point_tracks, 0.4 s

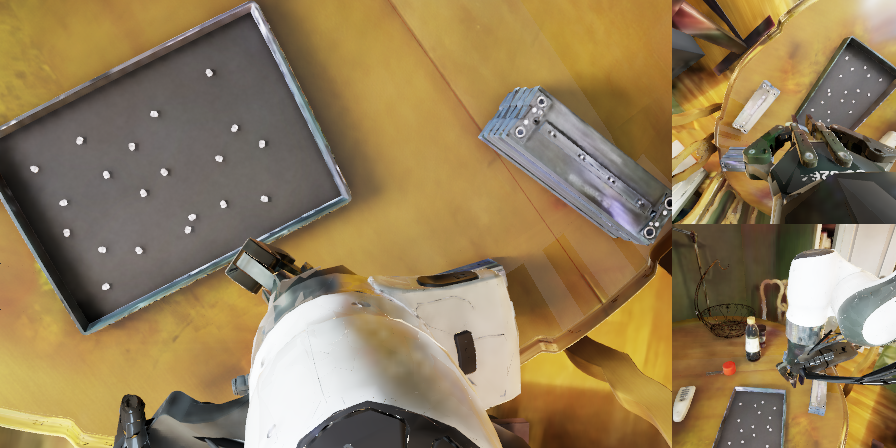R -14 47 550, -9 -11 99, -81 -57 -14, 22. Camera 681, 15 9 -98
0: (331.5, 330.7, 0.431)
1: (340.9, 304.8, 0.553)
2: (293.1, 272.4, 0.547)

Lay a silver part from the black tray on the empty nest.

0: (266.5, 276.7, 0.470)
1: (282.2, 267.8, 0.592)
2: (240.9, 233.3, 0.585)
